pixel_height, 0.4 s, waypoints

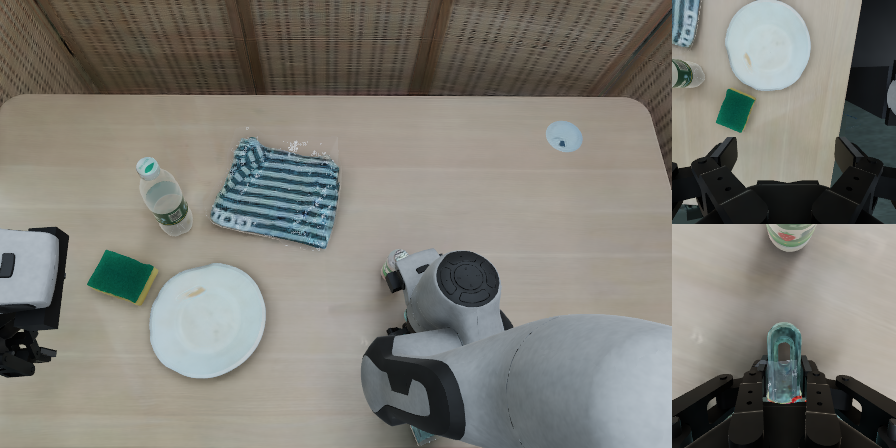R 153 859 146, 0 100 -1, 93 0 36, 26. L -329 584 118, -1 100 1, 8 1 -100, 85. Camera 896, 1 93 37, 100 -1 0

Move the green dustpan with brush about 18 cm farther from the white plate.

R419332038501498500474
